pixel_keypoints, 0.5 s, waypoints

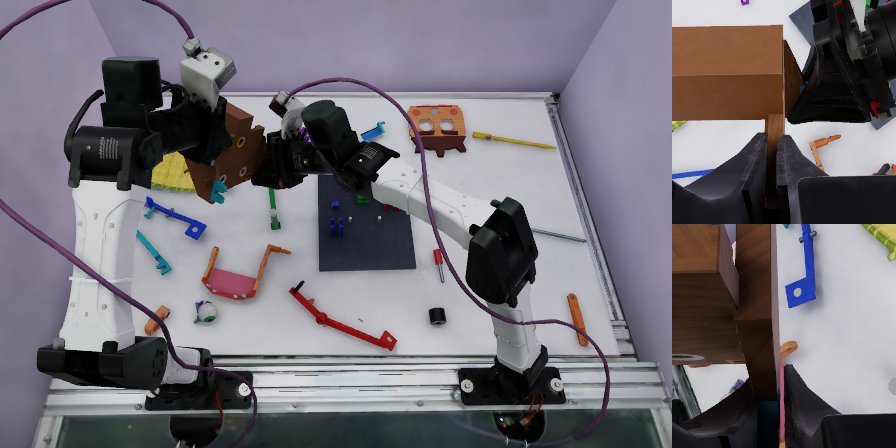R -148 -89 880, -88 -6 46, 46 -33 82, 8. L -178 -139 746, 46 -34 82, 83 49 -26, 8. Camera 954, 1 -49 -87

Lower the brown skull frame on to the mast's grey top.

R477431500416433495429426505 L334395501395375502385368499
